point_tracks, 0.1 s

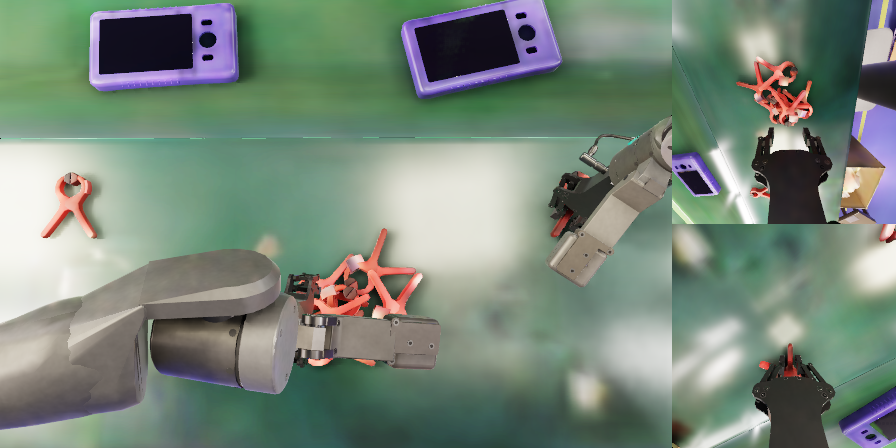R 301 -8 689, -7 29 95, -82 -56 11, 20. L -31 104 590, 14 12 98, -13 99 -11, 53. Camera 696, -1 -16 -99
0: (621.7, 184.2, 0.575)
1: (581.0, 226.2, 0.687)
2: (554.3, 209.2, 0.691)
10: (282.4, 323.8, 0.472)
11: (304.0, 350.7, 0.586)
12: (312.8, 284.4, 0.593)

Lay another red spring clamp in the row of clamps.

0: (621.8, 184.2, 0.574)
1: (581.4, 226.3, 0.687)
2: (553.8, 208.8, 0.691)
10: (303.0, 326.5, 0.497)
11: (319.8, 350.9, 0.611)
12: (327.9, 288.8, 0.619)
